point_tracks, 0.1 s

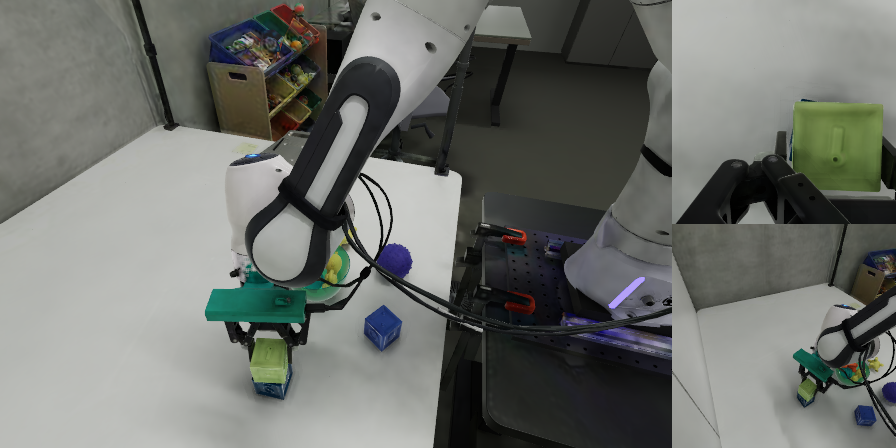R -110 227 620, 0 92 39, -100 -2 4, 62. Camera 663, 0 -76 -65
0: (266.3, 297.5, 0.573)
1: (295.5, 357.3, 0.618)
2: (248.1, 355.8, 0.621)

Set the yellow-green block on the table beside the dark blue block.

0: (267.0, 298.8, 0.572)
1: (294.8, 359.5, 0.616)
2: (247.2, 357.1, 0.619)
